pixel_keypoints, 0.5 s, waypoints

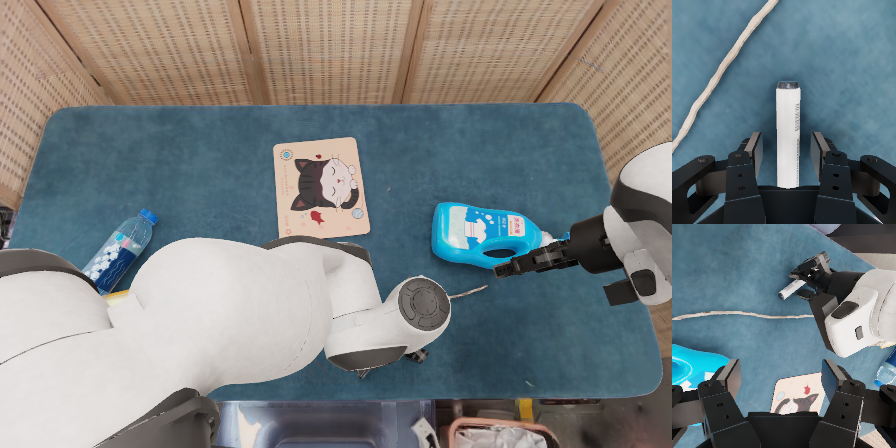R 284 70 654, -56 33 76, -79 5 -61, 62. L 108 231 824, -1 40 92, 74 62 -26, 38. Camera 868, 1 -39 -92

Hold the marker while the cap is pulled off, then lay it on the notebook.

R755532501691561499664569503 L563657494558677500550667489
